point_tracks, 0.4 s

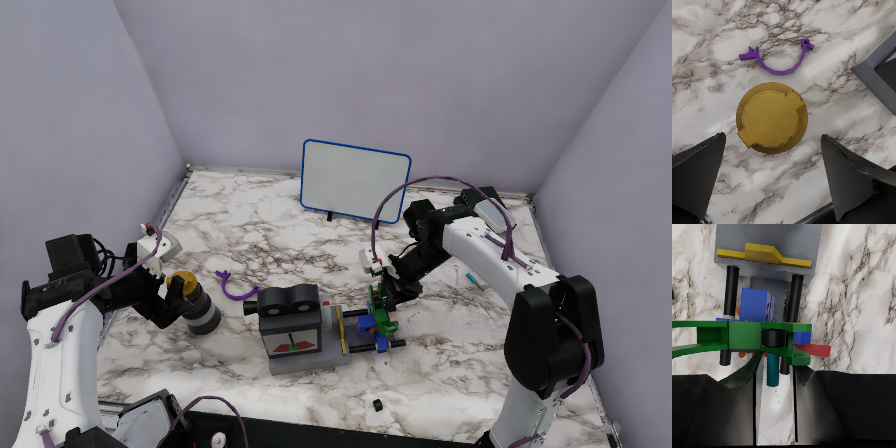R 109 161 760, -67 62 41, -30 -73 62, 23. L -325 134 700, 43 -8 90, 81 47 -35, 87. Camera 810, 3 -63 -78
0: (428.2, 266.2, 0.711)
1: (389.5, 306.2, 0.747)
2: (381.9, 289.4, 0.774)
10: (114.5, 308.3, 0.592)
11: (191.9, 305.4, 0.681)
12: (157.6, 276.8, 0.718)

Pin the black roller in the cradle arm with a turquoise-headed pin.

0: (446.3, 258.9, 0.693)
1: (406.0, 299.7, 0.732)
2: (398.3, 282.8, 0.759)
